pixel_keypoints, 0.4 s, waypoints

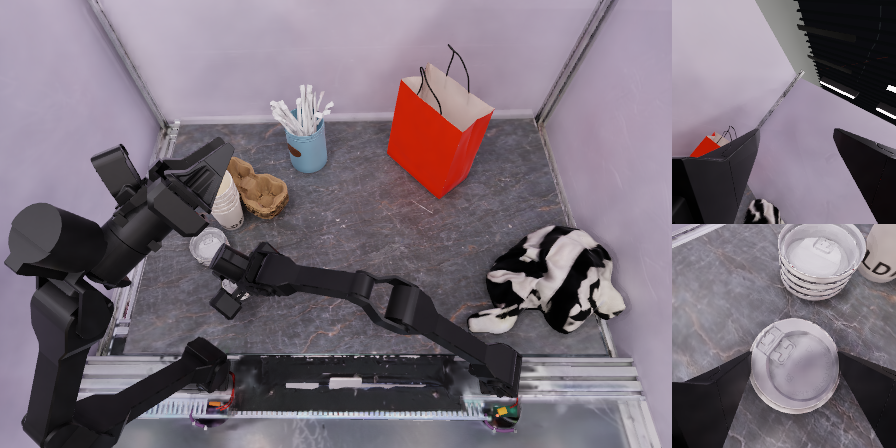R -234 134 1000, -47 12 87, 56 -73 40, 76. L -137 -87 489, 69 -72 8, 39 27 -88, 68. Camera 971, -4 -49 -87

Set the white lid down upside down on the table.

R417585505391607507415563503 L311498500390398496380384504
